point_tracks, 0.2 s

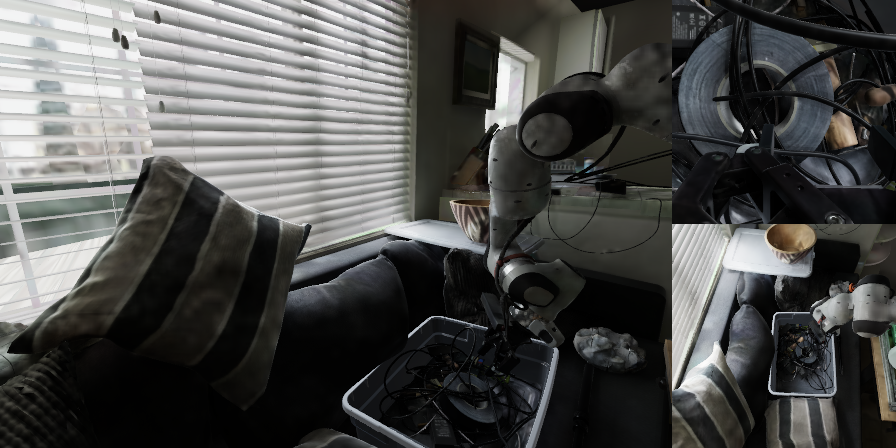R 410 384 902, -42 81 41, 16 -38 91, 71. Camera 392, -3 -98 -21
0: (512.1, 333.8, 0.853)
1: (489.0, 376.4, 0.861)
2: (480.5, 351.3, 0.943)

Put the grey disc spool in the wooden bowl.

0: (508.5, 336.9, 0.859)
1: (485.4, 379.1, 0.866)
2: (477.1, 354.0, 0.949)
